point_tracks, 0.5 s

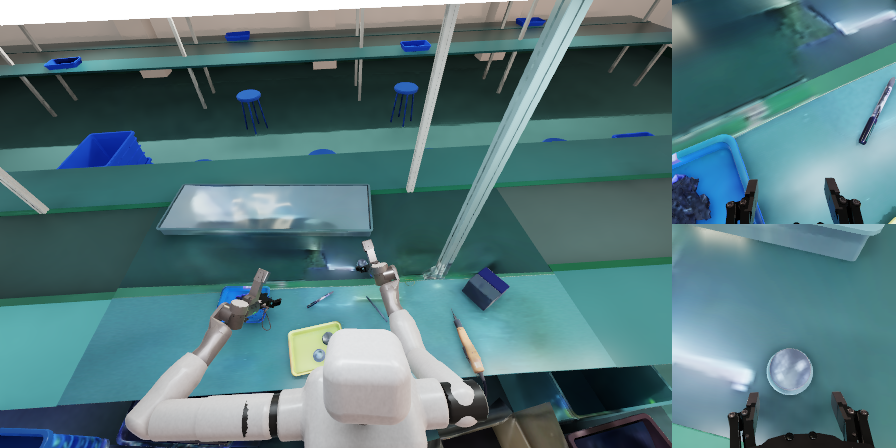R 150 213 1373, -16 3 99, 96 -22 16, 69. L -276 320 1175, 28 5 96, 92 28 -28, 63. Camera 1219, -3 -66 -75
0: (372.7, 269.4, 1.254)
1: (357.4, 268.3, 1.365)
2: (374.1, 264.0, 1.380)
10: (256.8, 304.3, 1.060)
11: (280.5, 301.3, 1.164)
12: (264.1, 294.6, 1.187)

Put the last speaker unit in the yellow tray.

0: (370.2, 264.7, 1.267)
1: (355.5, 264.3, 1.379)
2: (372.3, 260.3, 1.393)
10: (256.7, 304.3, 1.060)
11: (280.4, 301.3, 1.164)
12: (264.1, 294.6, 1.187)
